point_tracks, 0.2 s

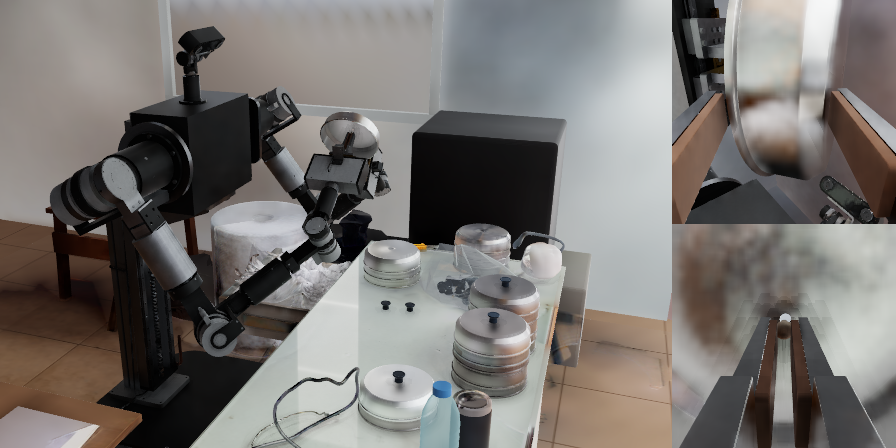R 36 -221 1965, 28 -79 54, 94 11 -32, 5. L 53 -184 2033, -29 -28 -92, 20 -95 22, 43. Camera 852, 0 -94 -34
0: (337.0, 173.2, 1.900)
1: (345.5, 137.6, 1.969)
2: (354.8, 138.4, 1.961)
10: (367.1, 170.2, 2.143)
11: (358.0, 144.0, 2.040)
12: (353.5, 165.9, 2.026)

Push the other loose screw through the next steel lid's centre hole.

0: (337.3, 172.5, 1.902)
1: (346.5, 137.1, 1.970)
2: (354.2, 137.8, 1.964)
10: (367.1, 170.3, 2.143)
11: (356.6, 151.4, 2.035)
12: (355.1, 158.5, 2.030)
